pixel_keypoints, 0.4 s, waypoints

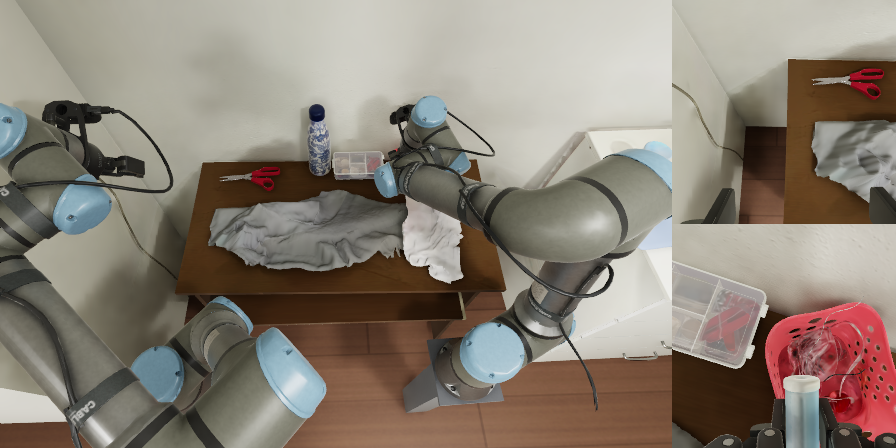R 215 -202 1178, 1 16 99, 94 -35 5, 23. L -450 -104 799, -1 4 100, 100 -5 2, 87. Camera 1048, 0 -51 -86

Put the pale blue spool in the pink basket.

R592381508579399509585395508
